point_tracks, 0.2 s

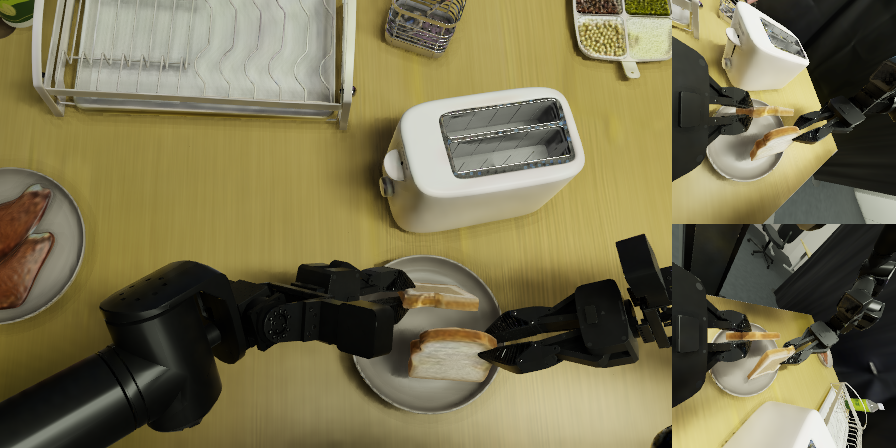R 181 148 811, -86 27 43, 4 -81 59, 12. L 88 86 842, 71 0 70, -7 99 8, 8. Camera 927, 7 -27 -96
0: (589.9, 327.0, 0.759)
1: (488.6, 359.8, 0.802)
2: (486.3, 335.4, 0.821)
10: (338.1, 301.0, 0.758)
11: (405.9, 304.2, 0.843)
12: (407.8, 282.0, 0.840)

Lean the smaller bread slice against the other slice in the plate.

0: (584.7, 326.8, 0.766)
1: (484.5, 358.7, 0.809)
2: (482.3, 336.2, 0.826)
10: (336.2, 304.8, 0.764)
11: (403.7, 306.9, 0.849)
12: (405.5, 286.3, 0.847)
